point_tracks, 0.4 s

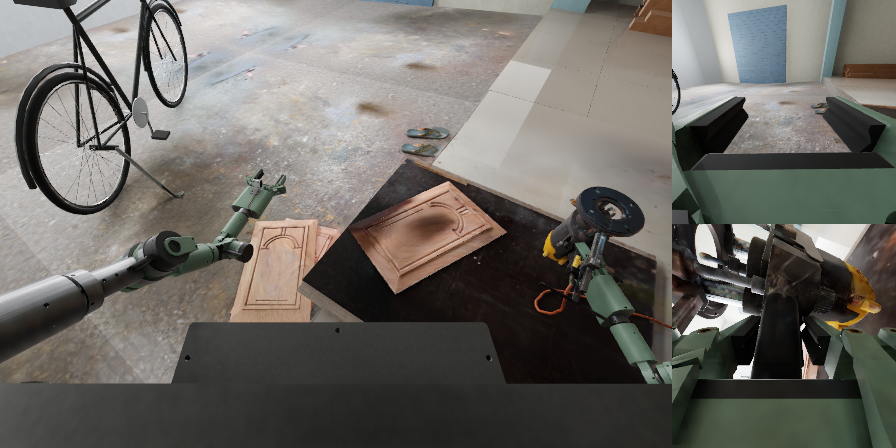R 689 82 825, 6 -75 66, 24 65 72, 41. L -224 -181 1039, 34 -74 58, 94 26 -21, 75. Base. Camera 868, 0 -62 -79
0: (600.5, 290.8, 0.746)
1: (581.8, 246.4, 0.803)
2: (574.1, 258.8, 0.847)
10: (256.8, 196.5, 0.969)
11: (285.5, 176.7, 1.029)
12: (261.7, 170.7, 1.049)
base: (0.000, 0.000, 0.000)

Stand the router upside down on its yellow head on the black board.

0: (598.9, 292.3, 0.746)
1: (577.7, 252.9, 0.821)
2: (575.4, 257.1, 0.835)
